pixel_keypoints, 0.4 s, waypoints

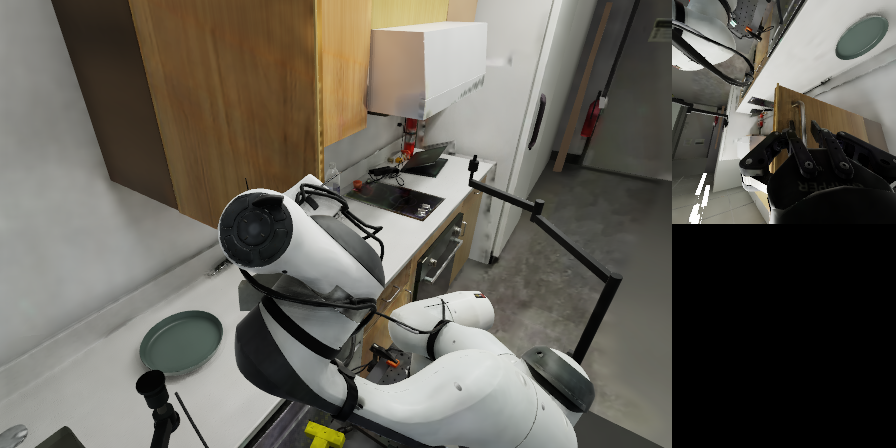R -73 29 679, 0 7 100, -100 1 0, 33. Camera 1145, 0 -86 -51

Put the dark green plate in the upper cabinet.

R449519447471523457444523456
